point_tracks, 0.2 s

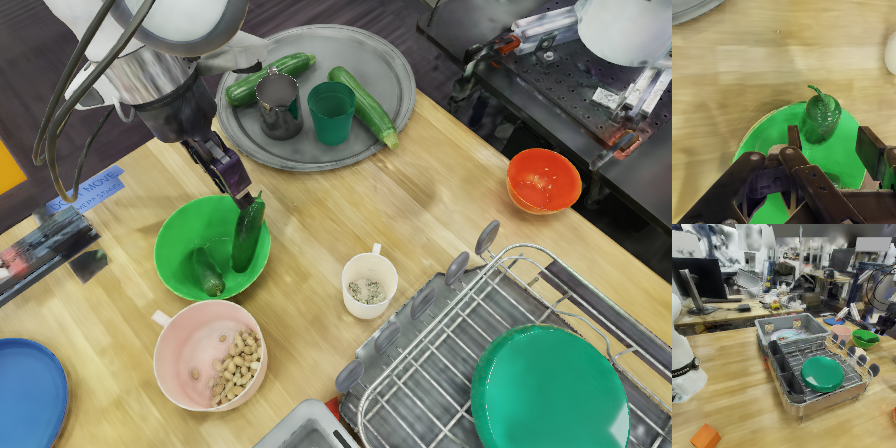R -130 -41 580, 29 61 74, 62 47 -63, 47. Camera 626, 0 -44 -90
0: (184.8, 118.3, 0.491)
1: (222.6, 181.0, 0.601)
2: (247.6, 203.1, 0.559)

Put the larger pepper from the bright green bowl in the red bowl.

0: (184.8, 133.1, 0.500)
1: (222.6, 192.0, 0.610)
2: (245.0, 216.1, 0.567)
